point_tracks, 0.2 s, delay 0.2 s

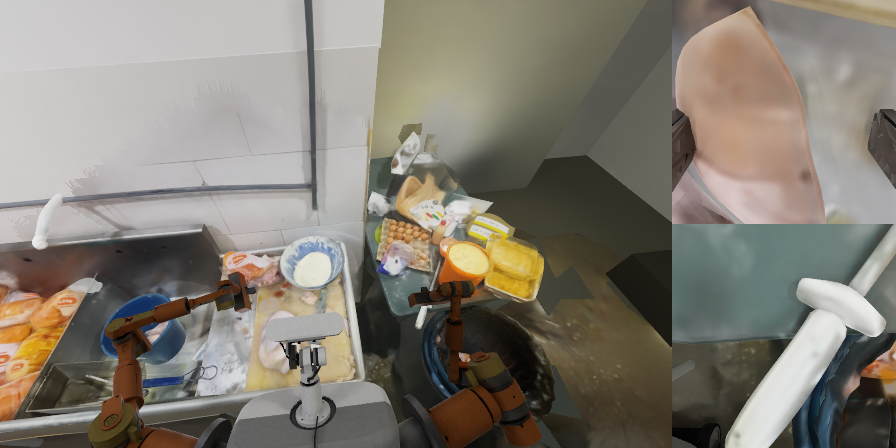R 377 345 1175, 0 44 90, 99 -10 5, 84. L -402 330 1228, 1 40 92, 33 86 -38, 58. Camera 1151, -3 -66 -75
0: (431.1, 297.9, 1.067)
1: (410.6, 304.4, 1.172)
2: (433.9, 301.7, 1.177)
10: (239.0, 291.8, 1.118)
11: (249.8, 304.6, 1.214)
12: (246.3, 288.0, 1.243)

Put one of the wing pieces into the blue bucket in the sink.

0: (431.0, 298.5, 1.066)
1: (410.6, 304.9, 1.172)
2: (433.8, 302.2, 1.177)
10: (237.8, 288.0, 1.122)
11: (249.1, 303.6, 1.208)
12: (246.1, 287.7, 1.245)
